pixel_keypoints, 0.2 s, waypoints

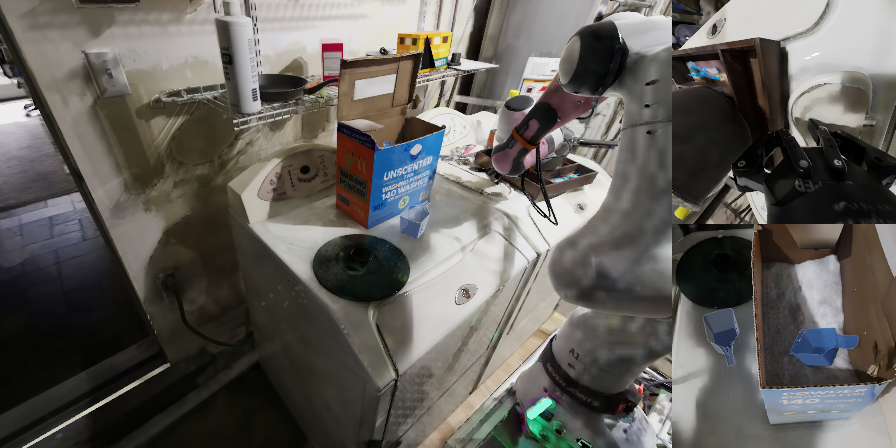R 584 -162 1152, 30 46 84, -84 54 0, 40. Camera 564, 2 -82 -58

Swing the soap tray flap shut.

R668401503668429503657439502
